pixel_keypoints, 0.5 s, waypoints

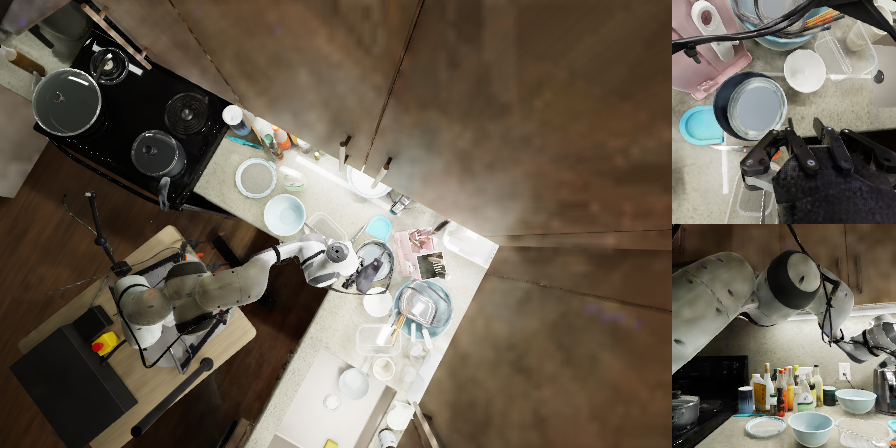R 87 220 1231, 25 39 89, -51 83 -22, 41. Camera 1555, 0 -6 -100

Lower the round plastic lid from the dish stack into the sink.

R522559512531563508525580510
